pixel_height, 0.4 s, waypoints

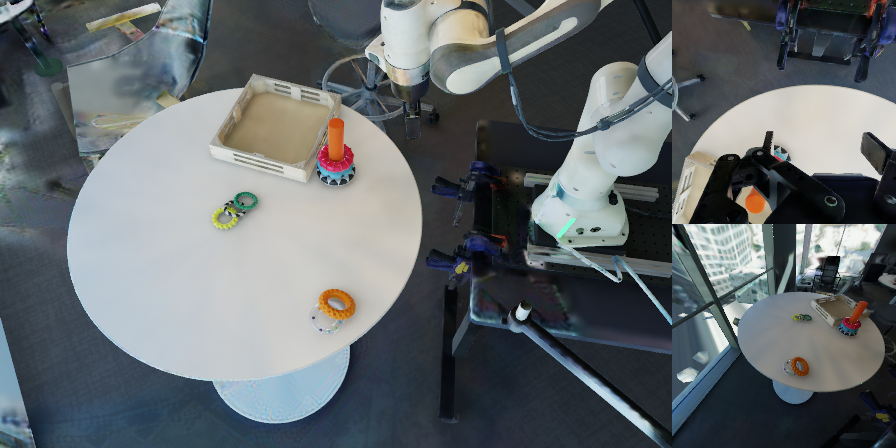R 167 859 836, 17 98 14, 0 14 -99, 88. Camera 1166, 0 83 55, 100 0 0

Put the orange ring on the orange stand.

R376192233484464504500
